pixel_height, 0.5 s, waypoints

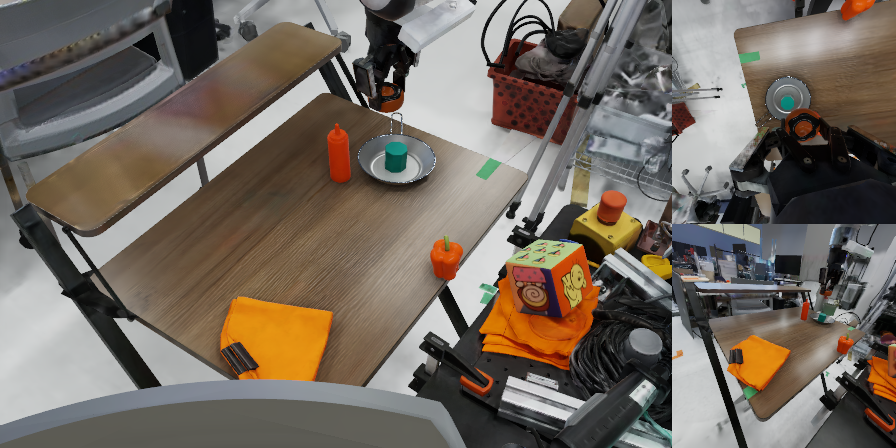R 87 707 1036, 3 100 2, -66 3 -75, 58. Camera 865, 0 69 72, 100 0 0

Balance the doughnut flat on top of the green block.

R399133075497498503460
